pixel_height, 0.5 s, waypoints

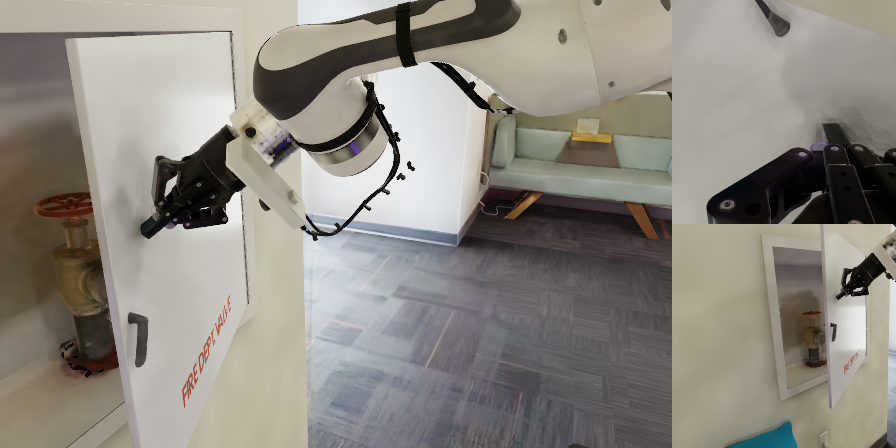R -240 243 642, -77 62 -14, -50 -73 -46, 1. Camera 706, 0 35 94, 100 0 0

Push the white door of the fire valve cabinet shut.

R041205488510513522499
